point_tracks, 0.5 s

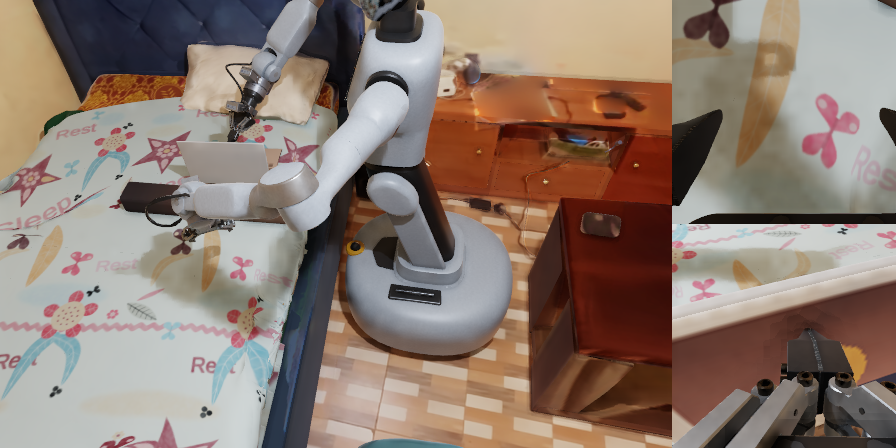R -346 -252 1679, -40 91 -14, -87 -33 36, 0. L -353 34 1489, -8 29 95, 95 -28 16, 98. Camera 1489, -6 -66 -75
0: (244.4, 113.0, 1.696)
1: (231.1, 146.6, 1.675)
2: (226.1, 144.9, 1.683)
10: (205.6, 223.7, 1.375)
11: (232.6, 230.1, 1.499)
12: (191.7, 241.9, 1.479)

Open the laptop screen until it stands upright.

0: (244.5, 112.8, 1.695)
1: (231.2, 146.3, 1.674)
2: (226.2, 144.6, 1.682)
10: (205.7, 223.8, 1.375)
11: (232.6, 230.2, 1.499)
12: (191.8, 242.0, 1.479)
